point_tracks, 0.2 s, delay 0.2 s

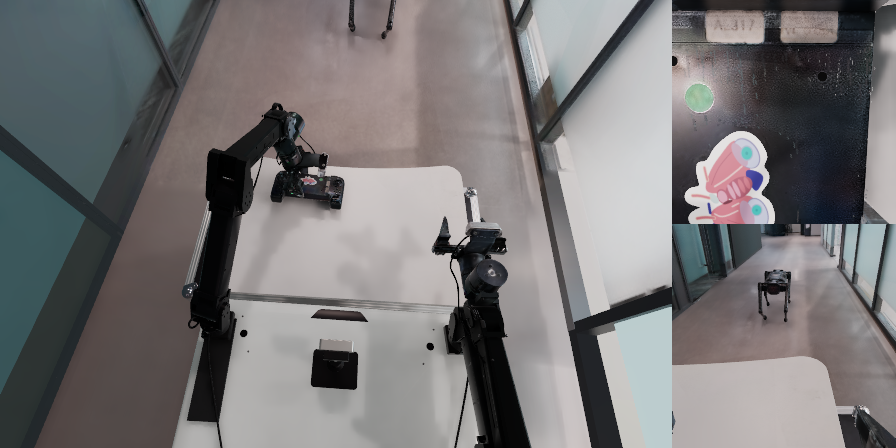R 313 -4 864, 3 -84 54, 100 5 3, 88. L -100 -121 1080, 26 58 77, -12 81 -58, 79. Camera 920, 1 -47 -88
0: (472.7, 267.0, 0.800)
1: (442.1, 221.5, 0.863)
2: (485.6, 223.6, 0.865)
10: (289.2, 155.9, 0.988)
11: (300.6, 197.0, 1.051)
12: (306.1, 172.8, 1.108)

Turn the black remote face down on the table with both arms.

0: (474.4, 263.5, 0.801)
1: (438.9, 220.1, 0.859)
2: (481.5, 218.1, 0.868)
10: (288.4, 151.9, 0.966)
11: (303.3, 188.6, 1.040)
12: (306.4, 174.1, 1.073)
